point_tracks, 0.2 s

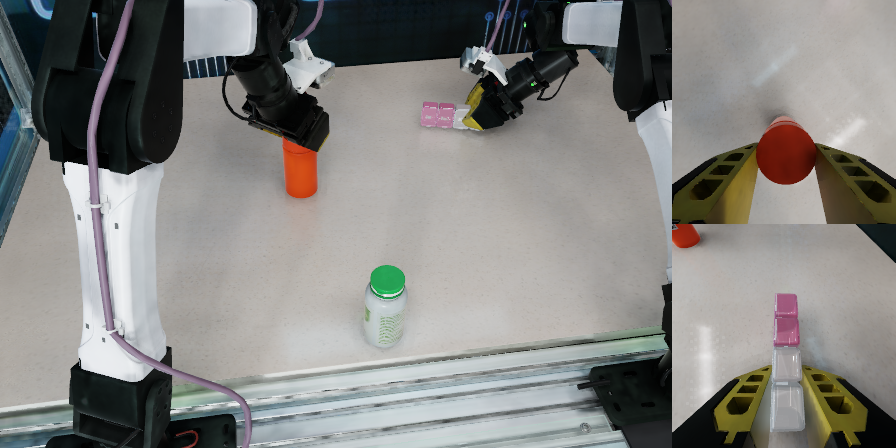R 236 -191 1042, -69 43 58, 14 -70 70, 24. L -57 -127 869, 25 40 88, 83 38 -40, 51. Camera 620, -1 -71 -70
0: (529.3, 77.5, 0.973)
1: (469.6, 123.5, 1.027)
2: (469.2, 109.3, 1.057)
10: (269.2, 89.0, 0.763)
11: (317.0, 145.8, 0.854)
12: (278.2, 130.3, 0.883)

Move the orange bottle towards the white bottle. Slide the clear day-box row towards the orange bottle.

0: (529.5, 71.9, 0.962)
1: (469.4, 118.4, 1.017)
2: (468.8, 105.8, 1.044)
10: (268.2, 79.0, 0.744)
11: (315.7, 137.5, 0.837)
12: (279.0, 122.9, 0.863)
